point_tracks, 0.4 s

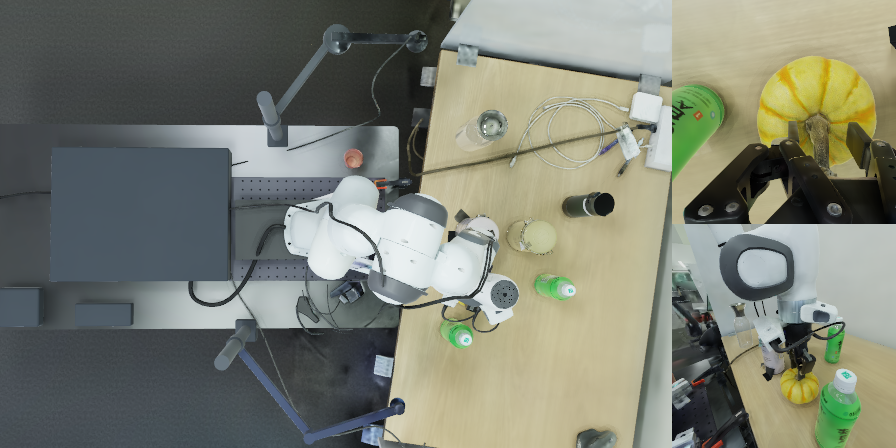R 386 174 1927, -3 3 100, 36 -93 4, 46. Camera 2013, 3 -1 -100
0: (482.6, 288.1, 1.807)
1: (468.1, 296.1, 1.926)
2: (476.3, 274.4, 1.928)

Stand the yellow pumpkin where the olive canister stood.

0: (482.6, 288.1, 1.810)
1: (468.3, 295.5, 1.929)
2: (476.0, 275.0, 1.931)
